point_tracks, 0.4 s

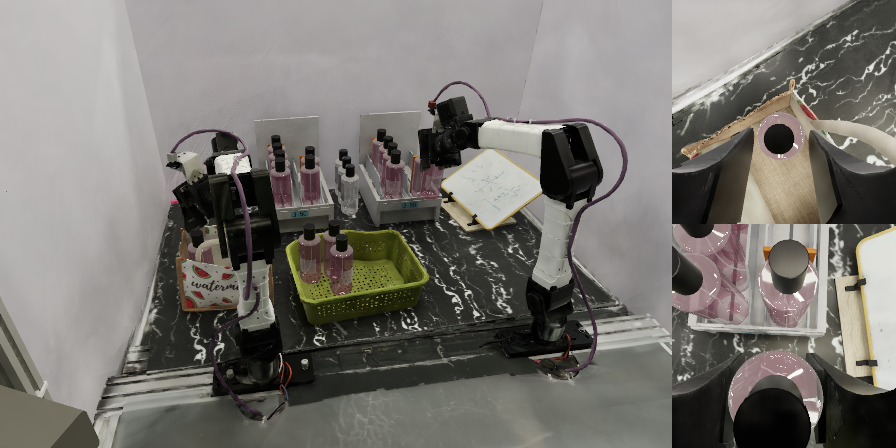R 263 -163 1287, -18 2 98, 98 -11 18, 50. L -331 -7 1094, -76 34 55, 36 -49 79, 43. Camera 776, 0 -84 -54
0: (450.1, 157.7, 1.169)
1: (419.6, 165.7, 1.281)
2: (443.7, 163.5, 1.294)
10: (226.5, 202.0, 1.028)
11: (202.0, 214.5, 1.119)
12: (185.9, 227.6, 1.069)

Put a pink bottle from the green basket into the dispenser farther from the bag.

0: (450.5, 156.4, 1.170)
1: (427.8, 162.7, 1.286)
2: (437.9, 161.7, 1.291)
10: (226.5, 202.1, 1.028)
11: (202.0, 214.6, 1.119)
12: (185.9, 227.6, 1.069)
